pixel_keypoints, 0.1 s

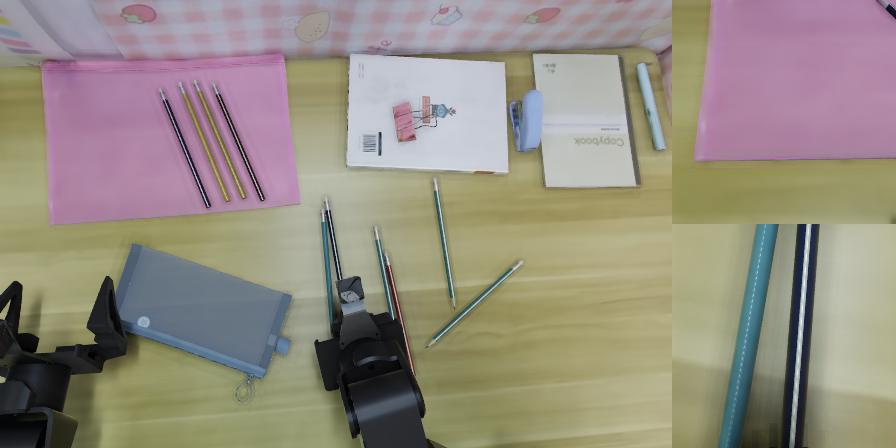R 16 125 600, -18 -32 93, 97 -24 11, 6. L -317 76 521, -8 -85 53, 100 -5 8, 99. Camera 624, 6 -18 -98

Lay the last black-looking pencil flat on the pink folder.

R534724495504641496519636495
